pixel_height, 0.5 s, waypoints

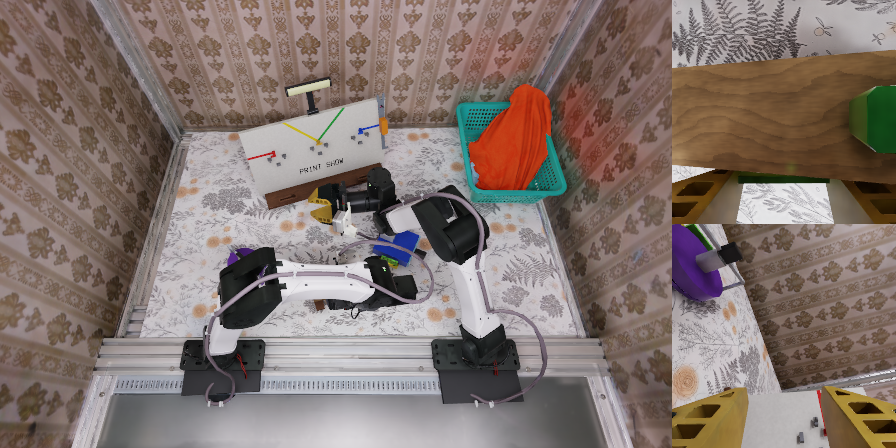R -79 813 514, -100 3 -8, -5 -96 27, 41. L -7 878 305, -31 88 36, 94 21 28, 46. Camera 949, -2 87 49, 100 3 0

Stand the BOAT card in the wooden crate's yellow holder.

R314206136500500500501 L341294063506501482493
